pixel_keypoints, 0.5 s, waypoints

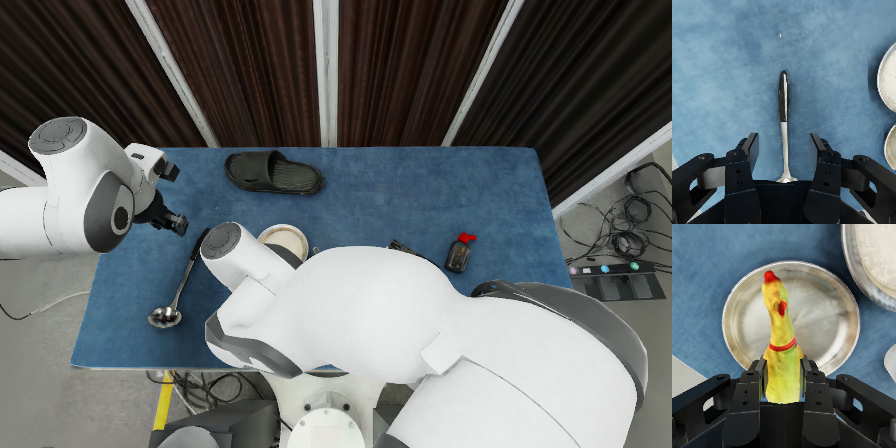R -120 198 823, 17 53 83, 69 -66 29, 26. L -352 6 767, 0 36 93, 95 29 -11, 45. Camera 893, 0 -37 -93

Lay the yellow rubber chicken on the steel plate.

R429601526444633529450624519 L306468500349512500319496501
